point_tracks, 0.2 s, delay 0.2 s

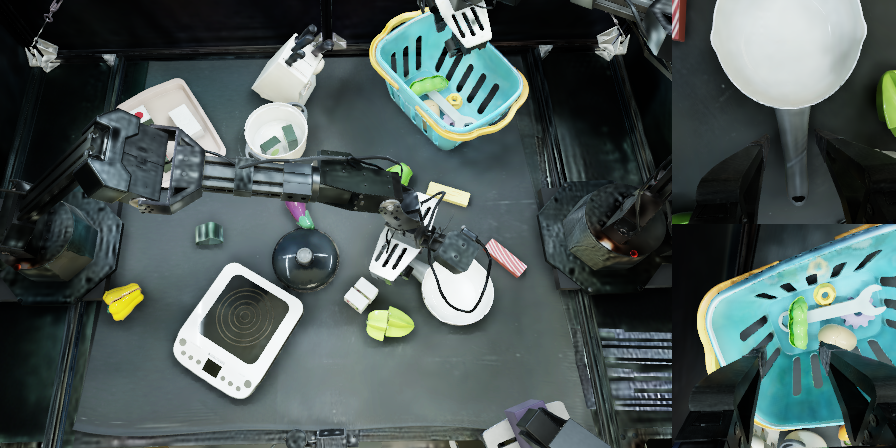R 192 -320 824, 12 16 98, 32 93 -19, 44. L 128 64 804, 30 51 81, -52 80 -31, 40. Camera 806, -1 -36 -93
0: (455.2, -2.9, 0.706)
1: (439.8, 24.7, 0.830)
2: (453.1, 56.1, 0.818)
10: (397.7, 225.8, 0.707)
11: (402.7, 276.1, 0.795)
12: (419.4, 247.1, 0.813)

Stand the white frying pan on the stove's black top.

0: (455.1, -2.9, 0.706)
1: (439.7, 24.7, 0.830)
2: (453.2, 56.2, 0.818)
10: (397.5, 225.7, 0.707)
11: (408.2, 266.3, 0.801)
12: (413.7, 256.7, 0.807)
